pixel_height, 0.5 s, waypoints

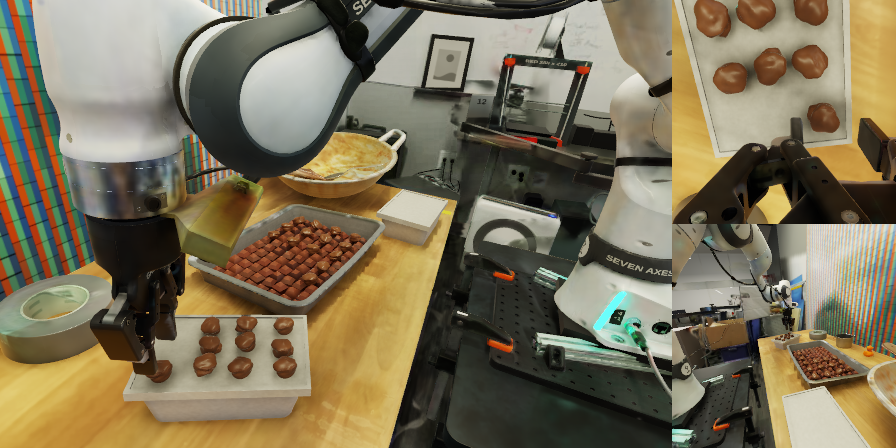R -163 311 309, 1 100 0, -1 0 -100, 42. Camera 414, 4 43 90, 100 -9 0

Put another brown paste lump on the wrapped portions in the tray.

R151364077499499502499
